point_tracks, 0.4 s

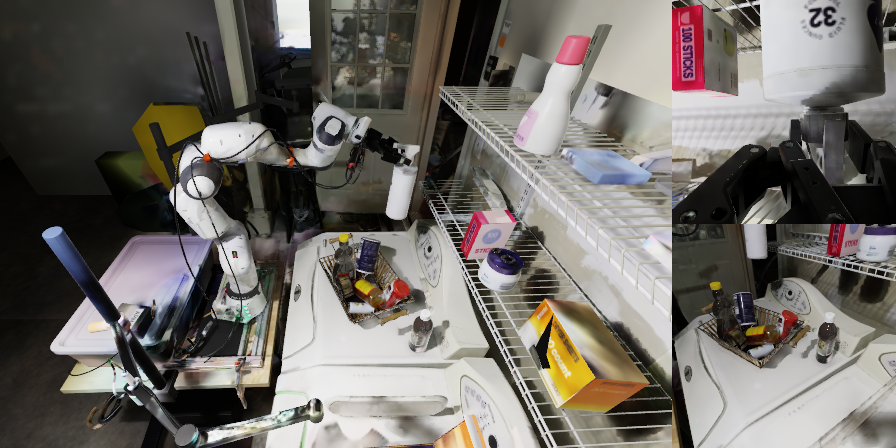R 242 -218 1052, 89 44 8, 24 -62 75, 33. Camera 1004, 0 -78 -63
0: (376.4, 142.7, 1.043)
1: (407.3, 162.9, 1.032)
2: (408.4, 155.7, 1.071)

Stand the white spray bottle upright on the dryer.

0: (366.9, 145.1, 1.015)
1: (398.5, 164.6, 1.002)
2: (399.9, 161.9, 1.016)
